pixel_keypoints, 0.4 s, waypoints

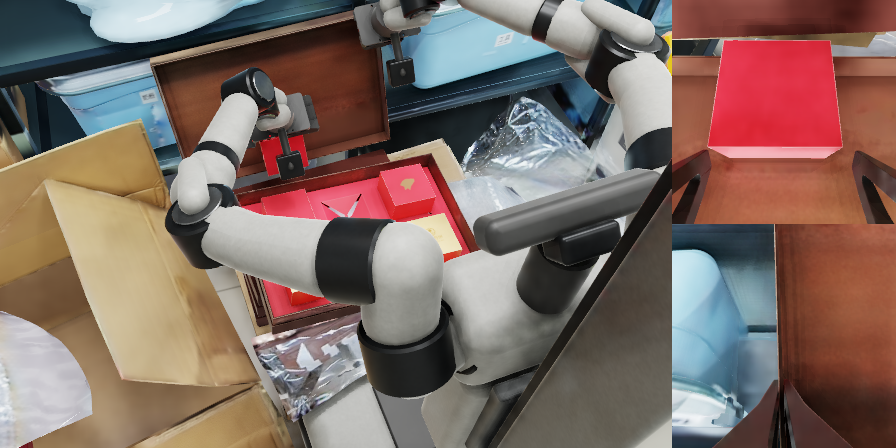R 74 -336 1252, -12 1 99, -96 25 -12, 3. L -107 -170 1289, -7 13 99, -96 26 -10, 89. Camera 1082, 0 -55 -84

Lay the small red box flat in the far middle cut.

R555189500546218500536221500 L442339524414377522473355521
